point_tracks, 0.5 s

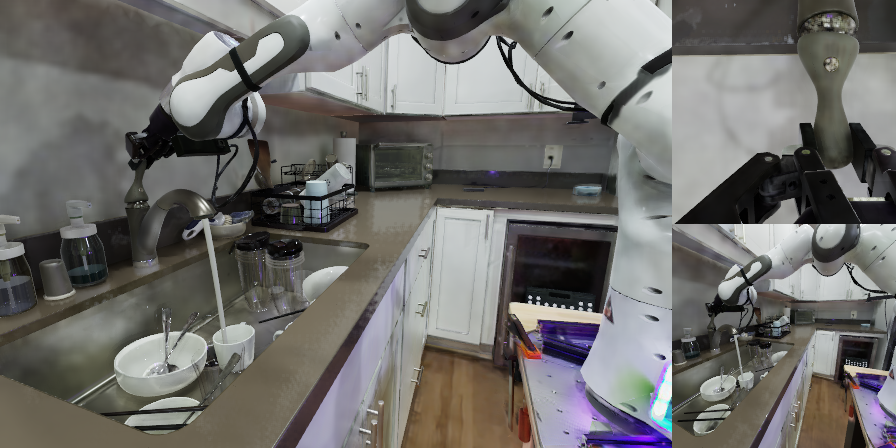R -430 -134 762, -72 54 44, -39 21 -90, 27. Camera 278, 0 -97 -23
0: (168.2, 126.9, 0.710)
1: (149.8, 162.7, 0.784)
2: (130.7, 163.8, 0.741)

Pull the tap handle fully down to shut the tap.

0: (182.7, 137.5, 0.696)
1: (156.8, 172.1, 0.758)
2: (148.8, 172.8, 0.740)
